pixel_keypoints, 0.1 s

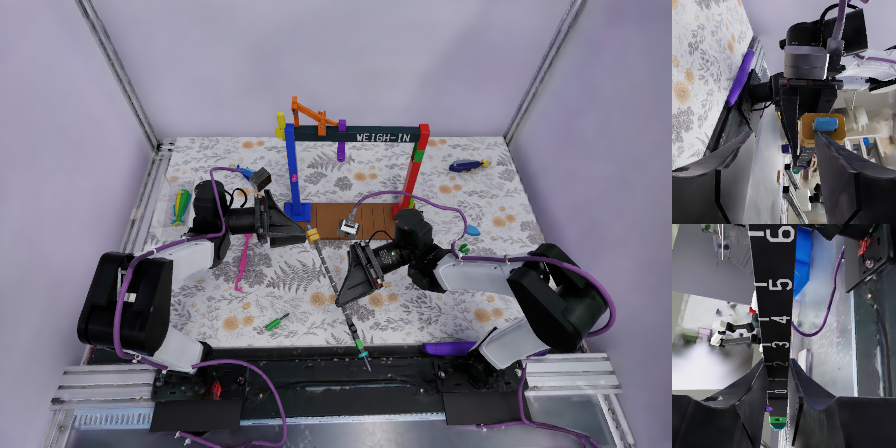R 8 145 752, -91 36 -20, -9 31 95, 16. L -78 19 818, 99 -7 13, 10 -34 -93, 46. Camera 899, 2 -57 -82

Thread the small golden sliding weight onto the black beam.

R558575500505609510503611490 L409522486467507483467521492
